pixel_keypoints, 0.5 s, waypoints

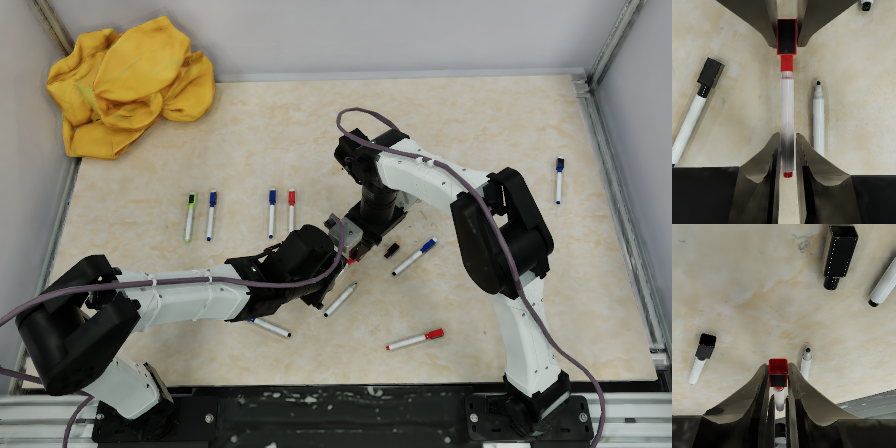R 43 49 1028, -3 55 83, 72 59 -36, 12. L -14 102 998, 49 -10 86, 73 59 -35, 8. Camera 975, -3 -48 -87

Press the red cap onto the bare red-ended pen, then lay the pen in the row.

R529482498520532496528541501 L455605500496589501489579498
